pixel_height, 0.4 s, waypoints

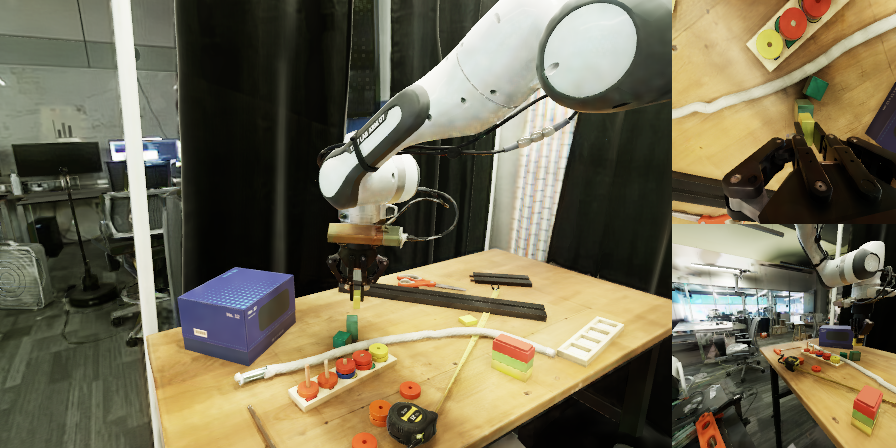R 37 348 772, -4 100 1, -100 -4 7, 14. Camera 448, -1 24 97, 100 3 0

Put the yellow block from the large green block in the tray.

R439290111500473497486
